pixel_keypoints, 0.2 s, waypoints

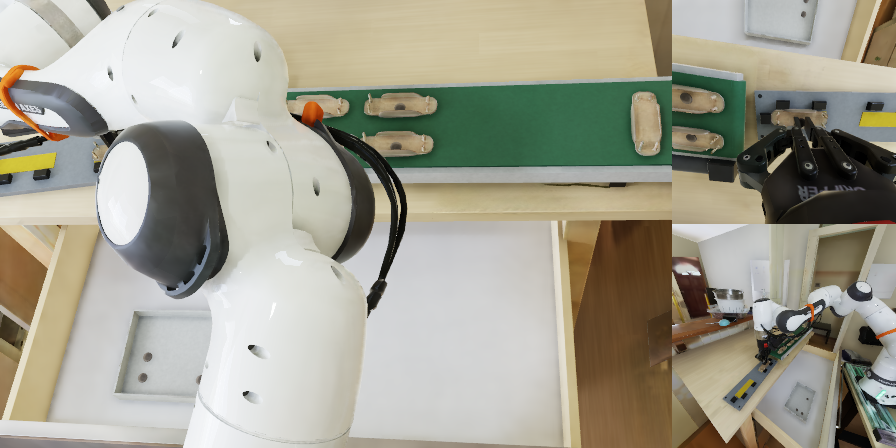R -317 -122 1078, 18 49 85, -98 11 14, 14. Camera 848, -17 -49 -85

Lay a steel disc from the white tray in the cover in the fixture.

R244294502290374502275376501
